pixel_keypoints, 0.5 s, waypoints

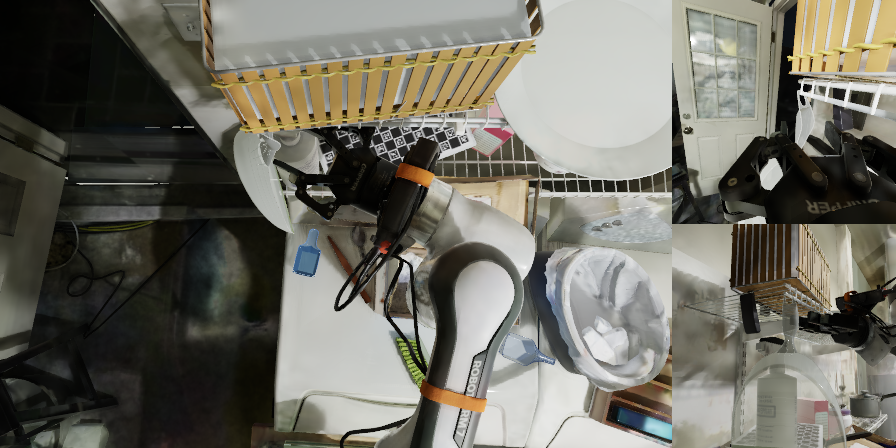R -61 -106 599, -90 -43 2, 44 -90 6, 56. Camera 1202, 0 -16 -99

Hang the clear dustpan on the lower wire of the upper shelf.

R539518488445496486468424485
